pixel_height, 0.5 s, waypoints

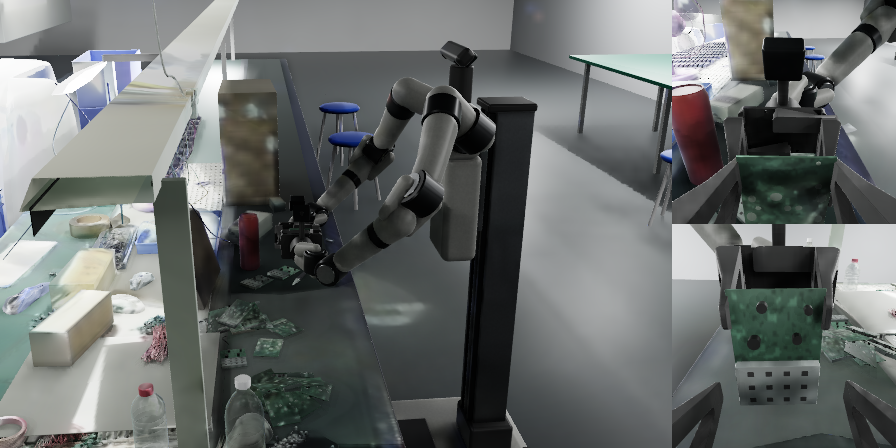R -101 714 1792, 9 1 -100, -100 -3 -9, 76. L -94 670 1762, -9 0 100, 100 1 9, 54. Camera 828, 0 34 94, 100 0 0

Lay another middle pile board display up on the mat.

R299248112500500500501 L300234158500500500490
